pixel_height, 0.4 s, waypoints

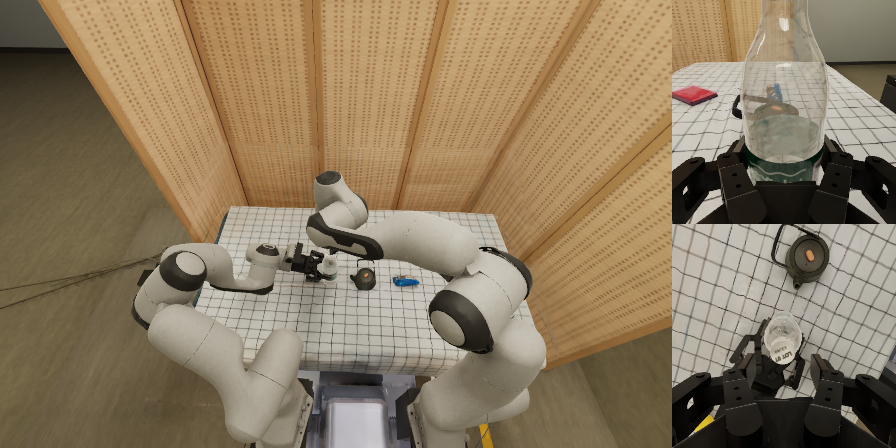R -17 871 589, 0 100 0, 32 0 -95, 50. L -22 1052 588, 96 26 -10, -10 0 -99, 58. Camera 1153, 0 79 62, 100 0 0

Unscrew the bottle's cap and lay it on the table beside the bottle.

R329252232500501500501 L329270101500500500460
